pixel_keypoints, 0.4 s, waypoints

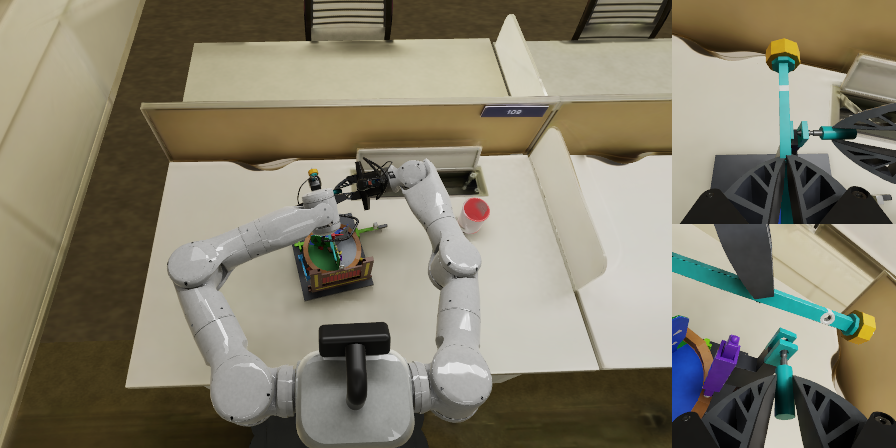R 8 -103 1290, -90 17 41, -20 -98 -3, 13. L -48 -73 1236, -5 -17 98, 97 -25 1, 8. Camera 1272, 1 -48 -87

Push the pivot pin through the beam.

R543438501508454501506445501 L489472509492462507486464508
